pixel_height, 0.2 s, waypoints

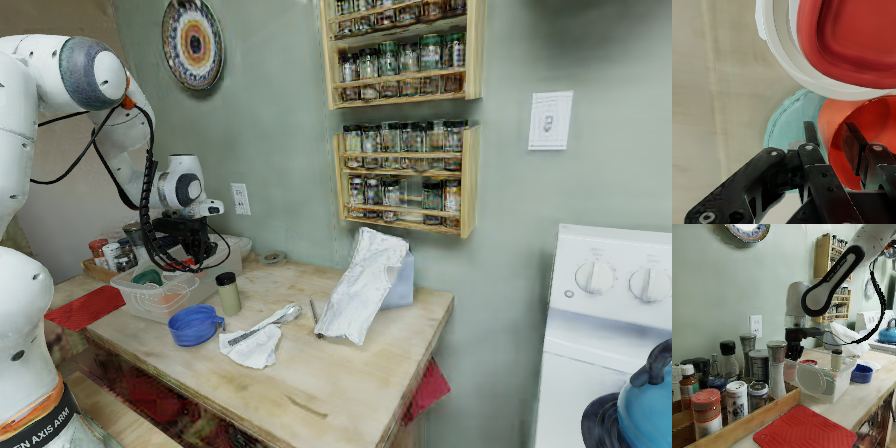R -458 450 977, -8 100 3, -90 -9 43, 25. Camera 502, -3 34 94, 100 9 0

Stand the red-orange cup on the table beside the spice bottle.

R203265053501498501475
